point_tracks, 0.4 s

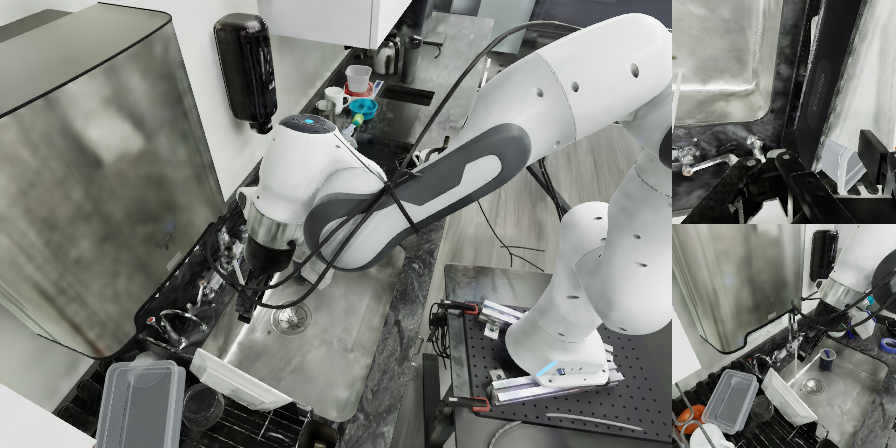R -146 143 660, -33 78 53, -20 49 -85, 49. Camera 867, 0 -69 -73
0: (267.7, 255.4, 0.596)
1: (259.1, 293.5, 0.689)
2: (243.5, 320.5, 0.630)

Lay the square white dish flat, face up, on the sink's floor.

0: (277.5, 287.5, 0.561)
1: (261.5, 319.4, 0.655)
2: (244.6, 350.6, 0.597)
